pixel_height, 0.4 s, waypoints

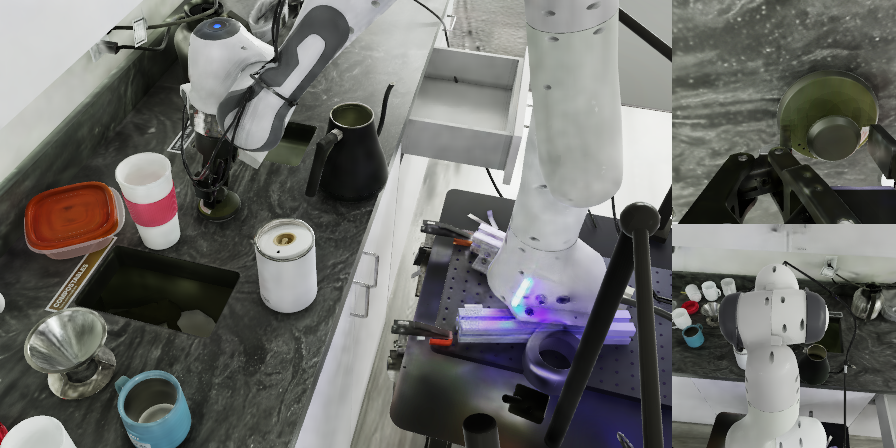R -222 789 879, -14 99 5, -28 1 -96, 60. Camera 830, 0 70 71, 100 0 0

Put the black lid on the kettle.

R216192043500500500501
